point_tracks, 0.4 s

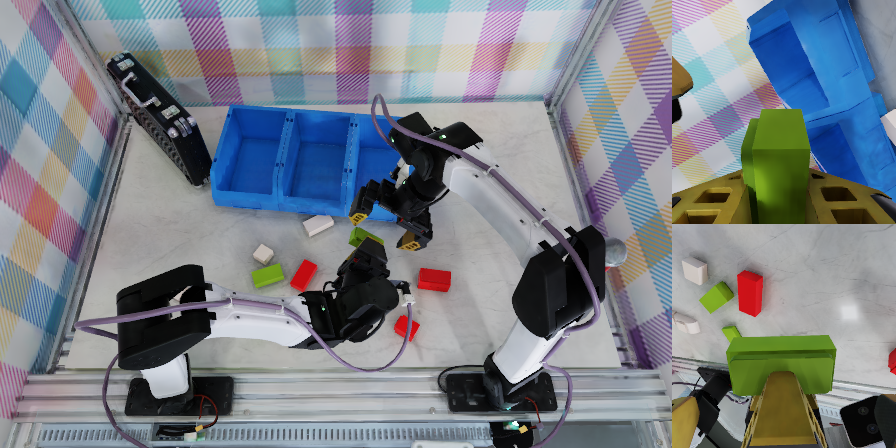R 80 14 865, -46 56 69, 87 45 21, 92. L 57 39 890, 19 -70 69, -47 55 69, 23. Camera 950, -2 -50 -87
0: (417.2, 192.4, 0.782)
1: (353.3, 218.0, 0.853)
2: (404.8, 245.2, 0.877)
10: (356.4, 295.9, 0.808)
11: (360.6, 250.5, 0.905)
12: (372.2, 238.7, 0.875)

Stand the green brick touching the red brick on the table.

0: (408.3, 200.4, 0.799)
1: (346.6, 225.0, 0.870)
2: (397.3, 251.3, 0.894)
10: (356.6, 295.7, 0.807)
11: (363.8, 247.2, 0.897)
12: (369.2, 241.7, 0.883)
